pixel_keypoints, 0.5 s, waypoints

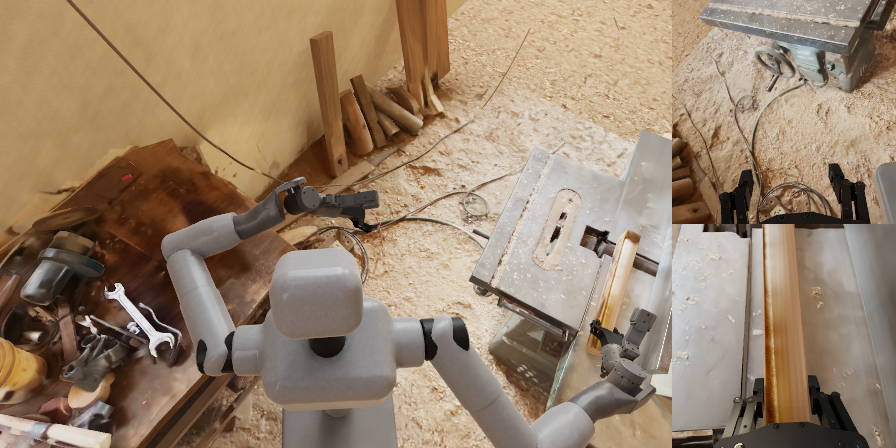R 785 299 1126, 44 -25 86, 85 43 -31, 39. L 105 -29 1118, 75 11 65, 5 97 -22, 72. Camera 1183, -2 -50 -87

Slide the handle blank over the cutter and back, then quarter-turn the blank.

R774689495764654490771660500 L505477500537510499535460501
